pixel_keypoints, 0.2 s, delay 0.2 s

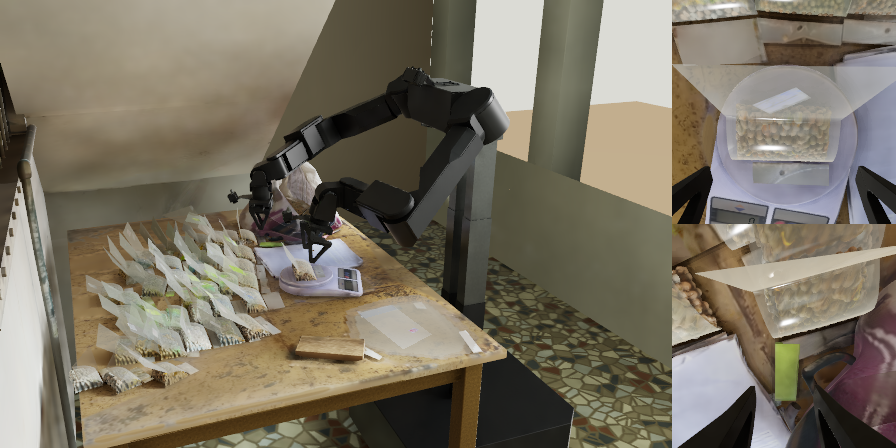R -240 0 2132, -2 94 35, 3 -35 94, 40. L -74 78 1838, -29 92 27, -22 -34 91, 100. Camera 808, 0 -94 -34

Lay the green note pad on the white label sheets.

R425450501425509499429497503 L486482500470529502478555498
